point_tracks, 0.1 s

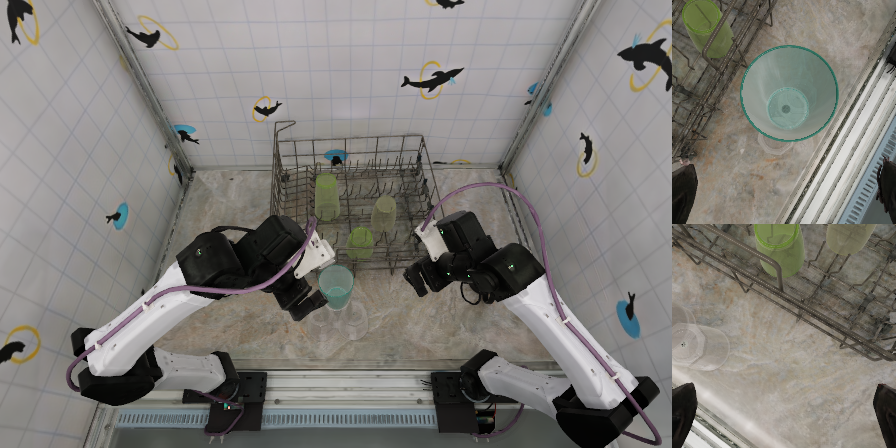R 195 92 791, -30 10 95, 83 -47 31, 95. L -51 115 703, 47 25 84, 51 70 -50, 95. Camera 971, -2 -57 -82
0: (457.4, 266.3, 0.677)
1: (403.8, 278.7, 0.773)
2: (443.1, 252.6, 0.808)
10: (271.9, 274.4, 0.602)
11: (324.3, 306.2, 0.674)
12: (296.7, 260.7, 0.732)

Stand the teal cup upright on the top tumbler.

0: (457.3, 266.4, 0.677)
1: (403.6, 278.7, 0.773)
2: (443.2, 252.6, 0.808)
10: (266.6, 279.0, 0.605)
11: (317.6, 312.4, 0.678)
12: (290.4, 266.3, 0.736)
